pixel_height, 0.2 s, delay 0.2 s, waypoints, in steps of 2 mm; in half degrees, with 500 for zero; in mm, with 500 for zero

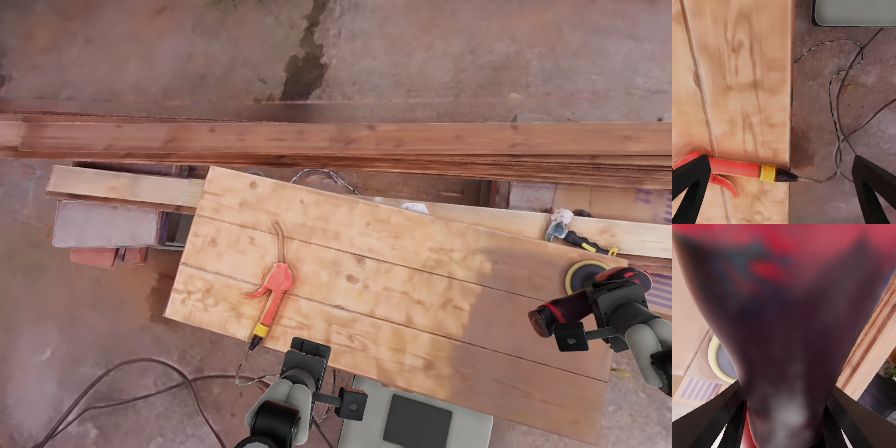R 358 782 -11, -5 93 37, -33 -37 87, 44. L -147 752 -150, 0 100 1, -25 1 -97, 89. Camera 1652, -13 98 16, 99 13 0

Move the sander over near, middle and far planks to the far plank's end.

R593297431499500502456 L309375450500500500500
